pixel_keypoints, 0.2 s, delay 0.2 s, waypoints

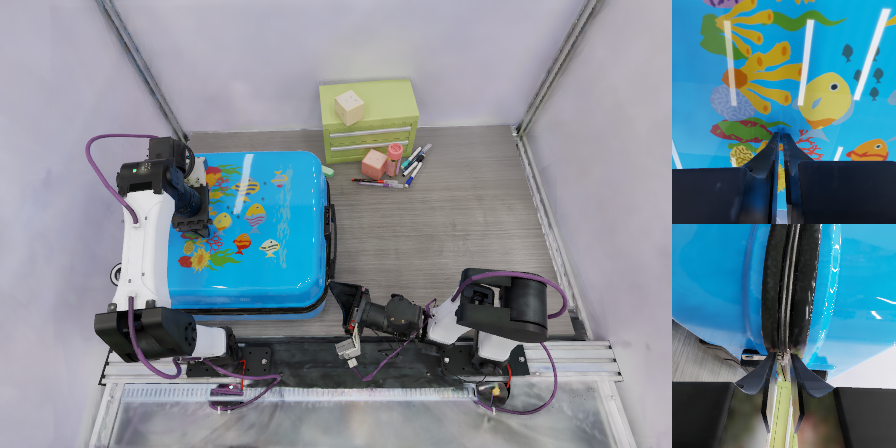R -6 155 873, -93 -20 31, -16 -53 -83, 12. L -293 14 826, 2 22 98, 99 -11 0, 0. Camera 951, -4 -50 -87

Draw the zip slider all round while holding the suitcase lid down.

R536666461487641454485638464 L351493518377515513368516513
